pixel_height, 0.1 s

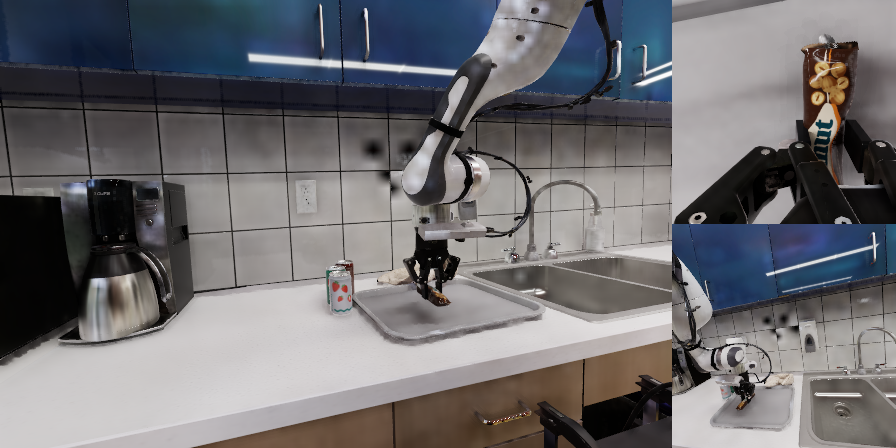R 225 228 649, 0 100 0, -99 0 -11, 32. Camera 282, 0 7 100, 100 4 0

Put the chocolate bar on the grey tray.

R445290054500500500469
